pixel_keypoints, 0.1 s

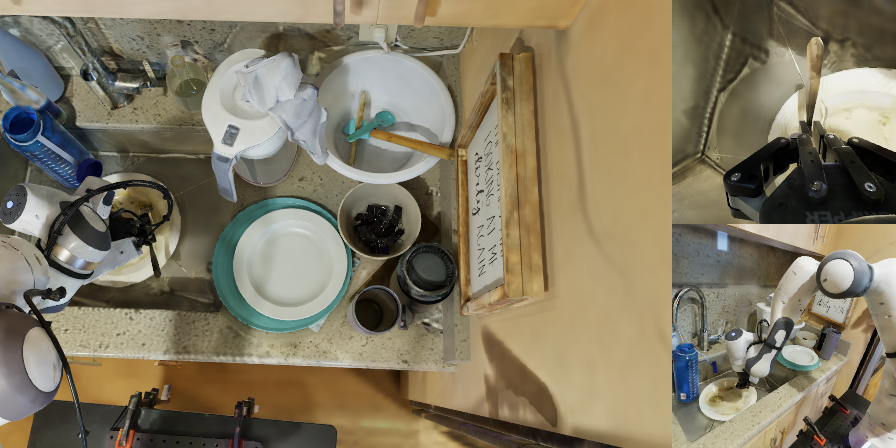R -410 32 1227, 33 19 92, -87 45 22, 12. Camera 1276, 1 -27 -96

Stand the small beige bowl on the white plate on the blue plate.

R276506499318518501311525498
